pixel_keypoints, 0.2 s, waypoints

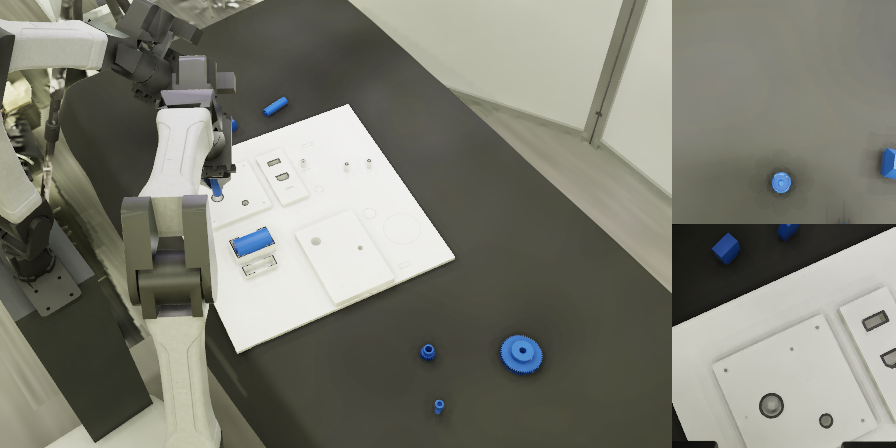R -192 -63 1276, 0 16 99, 100 -2 1, 13. L -291 -198 1426, 30 12 95, 83 45 -32, 31. Camera 1098, 0 -58 -81

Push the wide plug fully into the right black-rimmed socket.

R368424518373451516385450516 L301307500347342501328327500
